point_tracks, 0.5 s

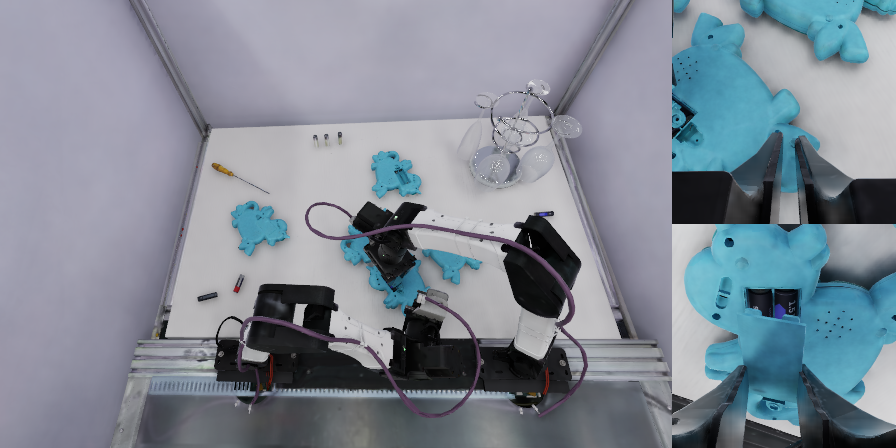R 141 129 919, -2 40 91, 84 -49 24, 27. L 212 186 878, 35 -66 66, 93 26 -25, 8. Camera 934, -6 -49 -87
0: (402.5, 261.3, 0.809)
1: (385.7, 281.7, 0.913)
2: (401.2, 271.6, 0.924)
10: (415.3, 348.6, 0.799)
11: (432.3, 305.2, 0.874)
12: (420.3, 301.5, 0.881)

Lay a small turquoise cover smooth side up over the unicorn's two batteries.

0: (400.5, 261.2, 0.817)
1: (389.4, 279.4, 0.924)
2: (395.9, 275.2, 0.928)
10: (408.8, 352.1, 0.828)
11: (424.5, 312.1, 0.911)
12: (413.6, 307.9, 0.915)
